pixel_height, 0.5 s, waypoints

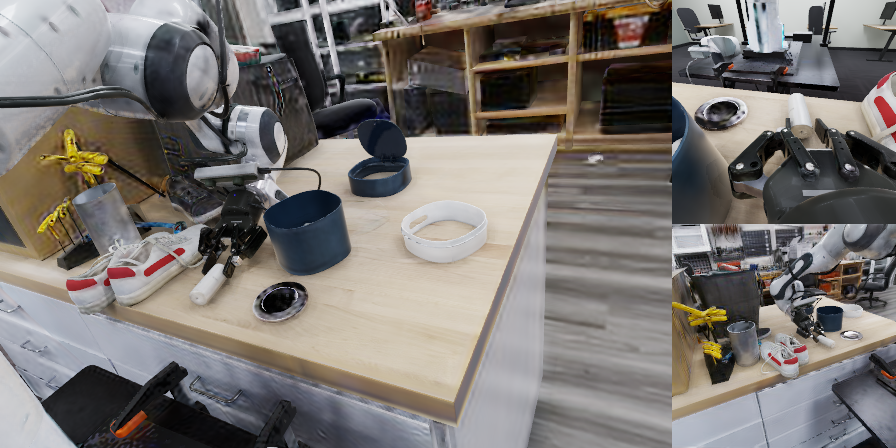R -306 409 678, -29 38 -88, -95 1 32, 42. Camera 431, -10 47 88, 98 21 0

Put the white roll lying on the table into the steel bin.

R219270020500501501501
